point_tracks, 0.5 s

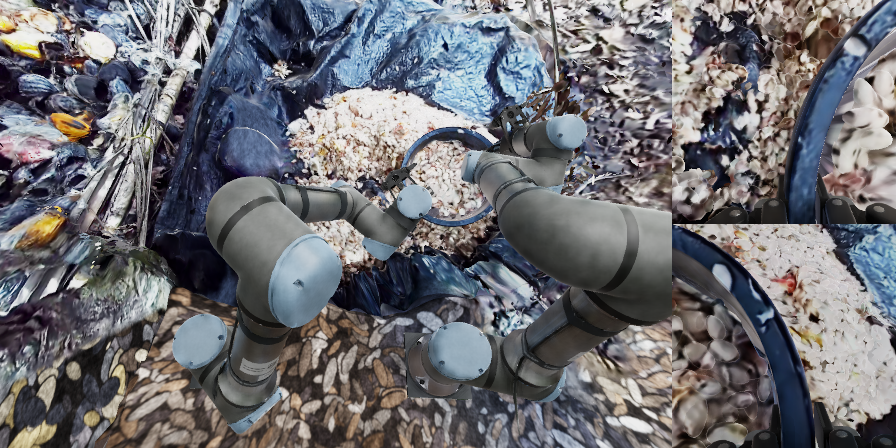R 461 -224 1062, -12 -8 99, 83 -55 6, 25. L 233 -62 1078, 19 -4 98, 80 -57 -18, 20. Camera 1099, -1 -50 -87
0: (513.5, 144.2, 0.944)
1: (482.9, 153.8, 1.061)
2: (494.8, 145.9, 1.063)
10: (412.8, 202.9, 0.961)
11: (417.4, 199.9, 1.075)
12: (406.5, 207.5, 1.082)

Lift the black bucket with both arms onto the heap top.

0: (512.9, 144.4, 0.944)
1: (485.7, 151.8, 1.063)
2: (491.1, 148.2, 1.064)
10: (412.5, 203.2, 0.961)
11: (414.5, 202.0, 1.077)
12: (409.0, 205.8, 1.081)
